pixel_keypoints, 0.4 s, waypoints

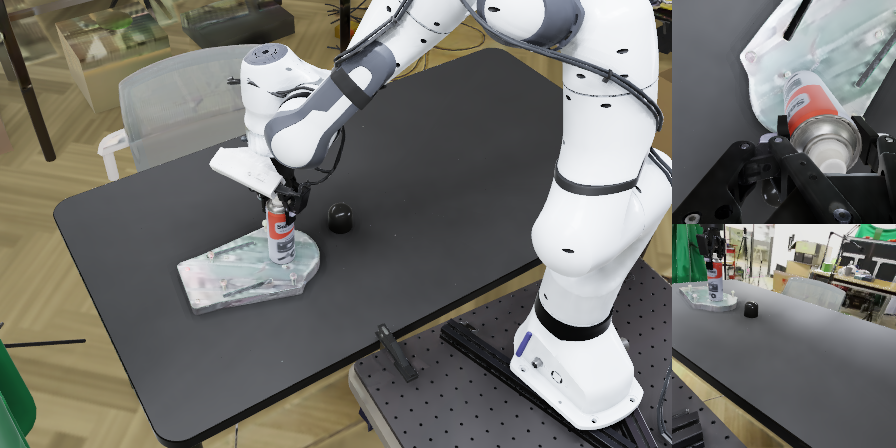R -108 -21 1324, 0 71 70, -82 -41 41, 53. Camera 1063, 0 -71 -70

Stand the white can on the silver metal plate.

R439411499466500493422467504
